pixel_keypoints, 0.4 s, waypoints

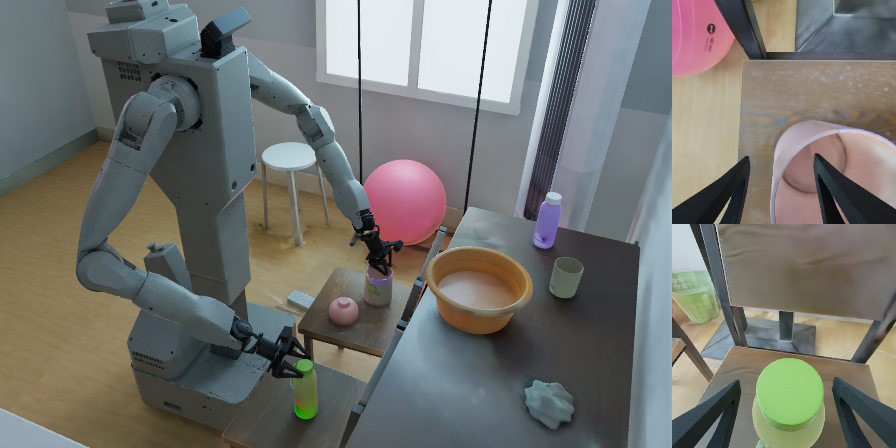R -97 418 1745, 90 44 3, -24 54 -80, 74. L 194 171 2254, 44 83 35, -37 52 -77, 52. Base. Camera 1530, 0 -83 -56

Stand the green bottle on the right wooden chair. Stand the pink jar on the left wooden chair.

R432682499473690502463728498 L537529499547576497553558500
